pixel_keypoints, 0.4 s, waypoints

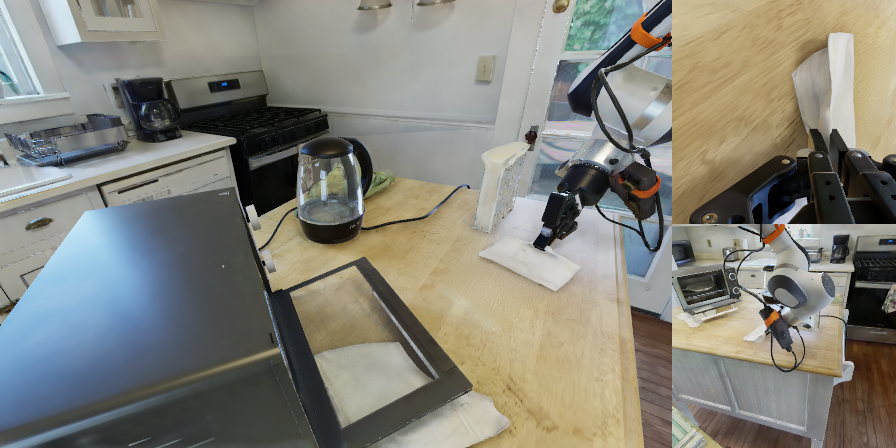R 405 38 639, -58 81 -1, -62 -46 -63, 9. Camera 383, -5 -88 -46

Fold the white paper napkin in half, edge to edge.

R740451498705528495702521503
